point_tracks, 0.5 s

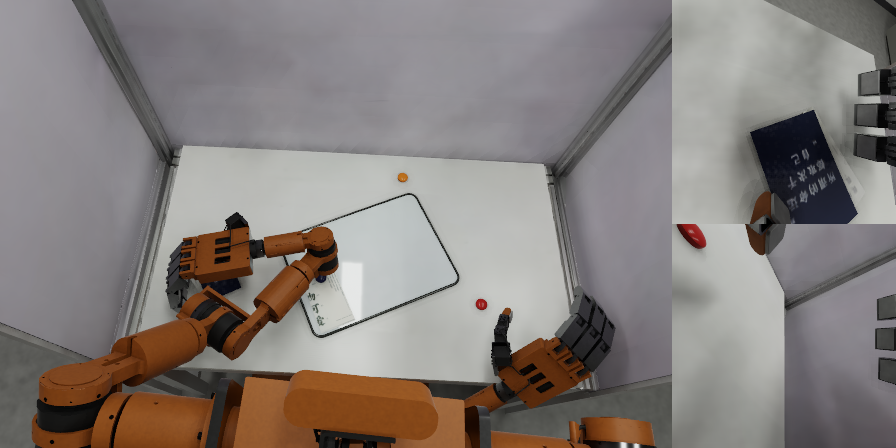R 465 222 1144, 7 -43 90, -100 -9 3, 114, tips -129 -30 147, -226 -162 111, -204 -195 108, -176 -221 95. L -294 122 1234, 18 51 84, -57 75 -34, 98, tips -132 46 139, -190 156 121, -166 187 119, -138 211 108. Camera 1214, 2 -42 -91
0: (547.7, 350.6, 1.036)
1: (559.3, 319.8, 1.142)
2: (502.7, 314.4, 1.146)
3: (-0.129, -0.030, 0.147)
4: (-0.226, -0.162, 0.111)
5: (-0.204, -0.195, 0.108)
6: (-0.176, -0.221, 0.095)
10: (202.7, 249.4, 1.133)
11: (206.8, 289.6, 1.214)
12: (236.5, 253.5, 1.254)
13: (-0.132, 0.046, 0.139)
14: (-0.190, 0.156, 0.121)
15: (-0.166, 0.187, 0.119)
16: (-0.138, 0.211, 0.108)

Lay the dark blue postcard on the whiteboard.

0: (547.6, 350.6, 1.036)
1: (559.3, 319.9, 1.142)
2: (502.7, 314.4, 1.146)
4: (-0.225, -0.162, 0.112)
10: (202.8, 250.1, 1.139)
11: (207.3, 289.9, 1.220)
12: (236.6, 254.1, 1.259)
14: (-0.189, 0.156, 0.121)
16: (-0.139, 0.212, 0.108)
